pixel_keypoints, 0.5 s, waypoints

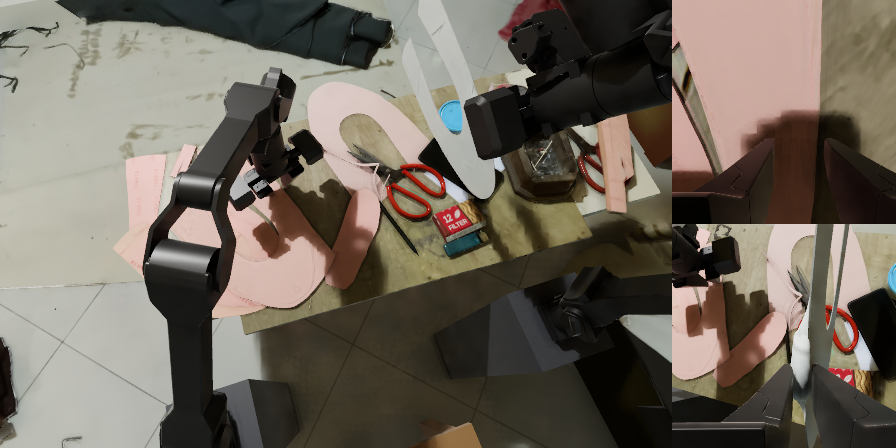R 188 -122 500, -40 1 92, 86 -36 38, 7. L -111 -69 796, 0 39 92, 79 -56 24, 25. Camera 750, 0 -37 -93

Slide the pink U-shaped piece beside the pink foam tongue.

R750305500649353503661346497 L434399512454438511433459510
